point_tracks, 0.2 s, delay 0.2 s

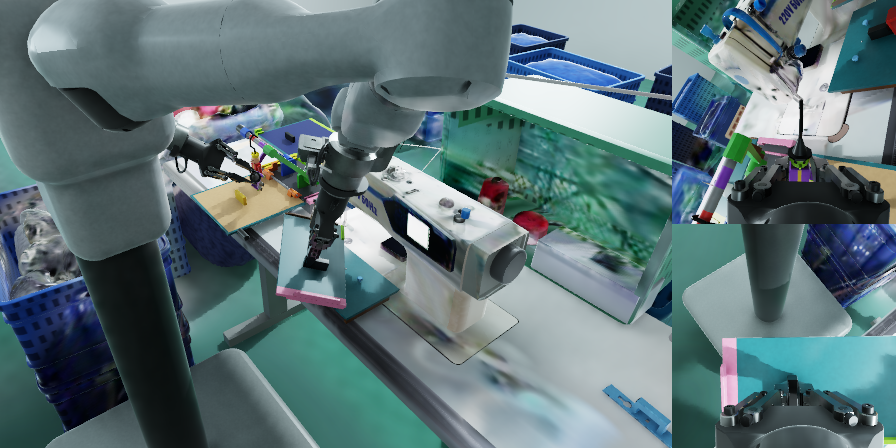R -47 64 899, -29 72 62, -1 -66 75, 11. L -193 -109 1173, 84 38 38, -34 92 -17, 25. Camera 711, 0 -82 -58
0: (328.6, 210.2, 0.824)
1: (309.2, 266.3, 0.887)
2: (309.7, 253.9, 0.911)
10: (204.6, 154.7, 1.128)
11: (249.5, 186.0, 1.169)
12: (256.6, 168.5, 1.177)

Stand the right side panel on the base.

0: (328.1, 212.2, 0.815)
1: (300.1, 257.2, 0.892)
2: (301.6, 248.5, 0.905)
10: (199.7, 153.5, 1.126)
11: (249.5, 174.0, 1.171)
12: (251.0, 166.5, 1.179)
